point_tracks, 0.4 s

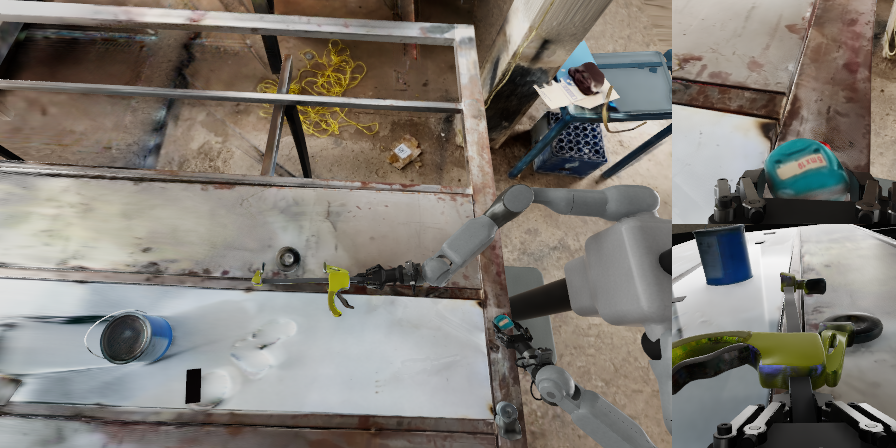R 62 209 1293, -94 16 31, -1 -90 44, 18. L 603 356 1264, -11 -39 91, 99 -12 6, 67. Camera 1343, 0 -36 -93
0: (384.3, 276.6, 1.255)
1: (352.8, 285.3, 1.284)
2: (352.5, 275.4, 1.301)
10: (522.1, 345.8, 1.154)
11: (513.9, 320.6, 1.267)
12: (490.8, 324.0, 1.261)

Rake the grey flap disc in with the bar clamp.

0: (384.3, 276.7, 1.256)
1: (352.7, 283.0, 1.289)
2: (352.5, 277.8, 1.298)
10: (519.2, 345.4, 1.179)
11: (506.6, 321.2, 1.289)
12: (494.5, 323.0, 1.287)
